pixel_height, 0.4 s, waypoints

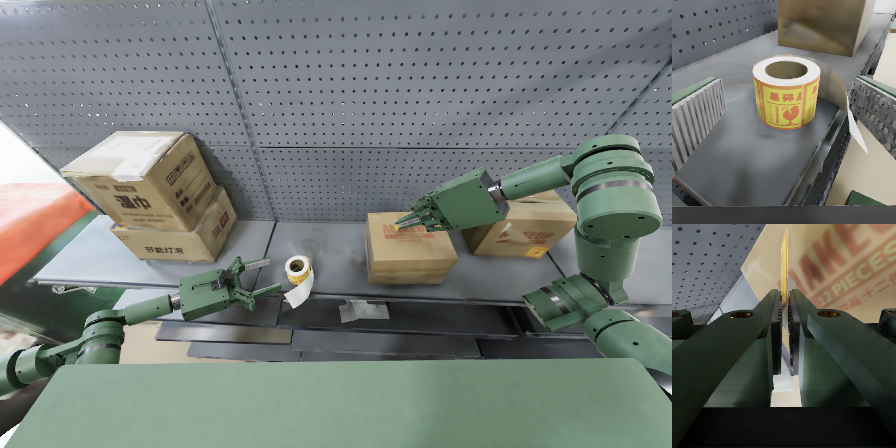R 160 427 391, -51 77 40, 60 64 -48, 4. L -180 545 321, 85 26 46, 48 0 -88, 82. Base. Head 0 49. Camera 609, -2 74 67, 100 2 0

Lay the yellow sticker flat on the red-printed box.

R404223181500499499496 L275273064500500500502 B500500500 E500500
